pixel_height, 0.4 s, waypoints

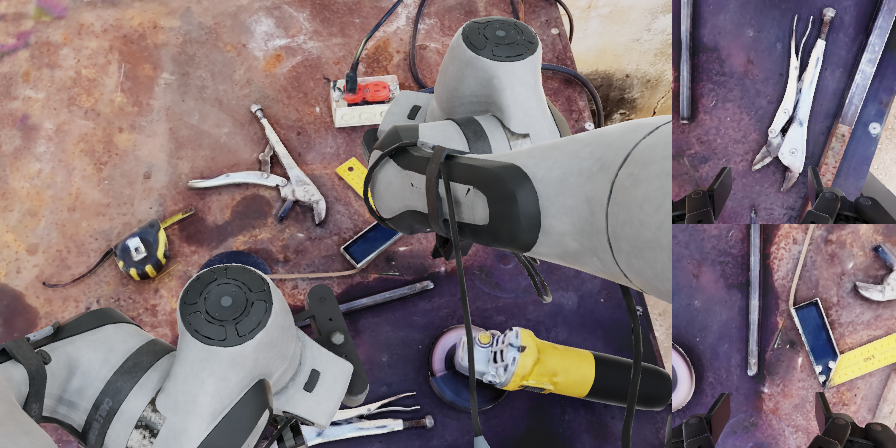R 119 857 441, -8 100 -3, -33 0 95, 74. L -63 864 216, 6 100 4, 35 2 -94, 67. Camera 968, 0 89 46, 100 0 0

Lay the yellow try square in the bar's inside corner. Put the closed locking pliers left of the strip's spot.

R390226057504464493501 L328414057497525505501
